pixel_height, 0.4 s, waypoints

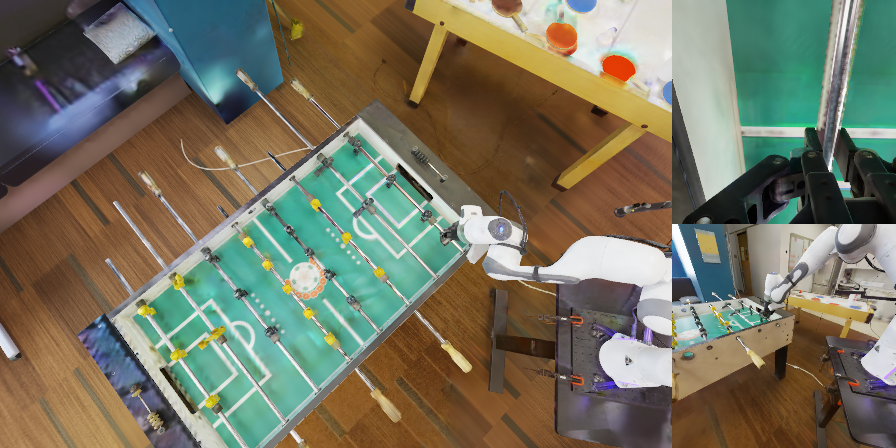R 428 1317 303, -17 97 19, -74 0 -67, 16. Camera 1396, 0 97 25, 100 0 0

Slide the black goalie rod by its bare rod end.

R445233079500502501484
